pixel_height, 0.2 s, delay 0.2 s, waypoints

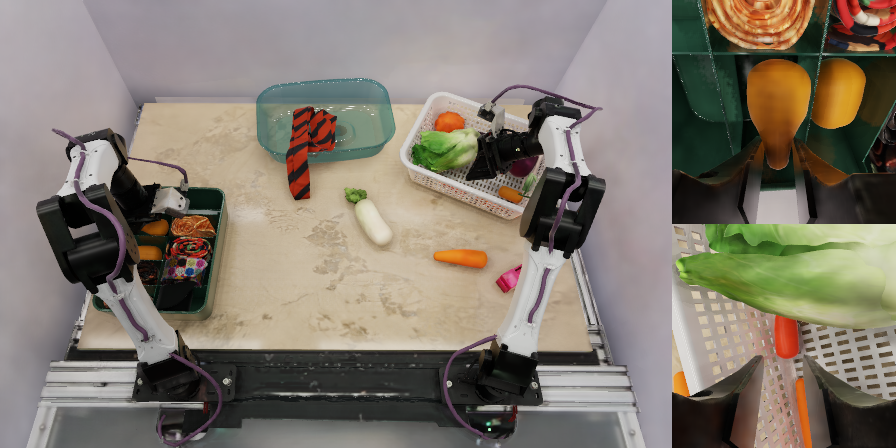R 334 891 632, -69 68 25, 62 39 68, 34. L -439 897 491, 13 99 -7, 2 -7 -100, 24. Camera 977, 0 88 48, 100 0 0

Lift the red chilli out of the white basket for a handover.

R464179052500498503501 L142223067507501504485
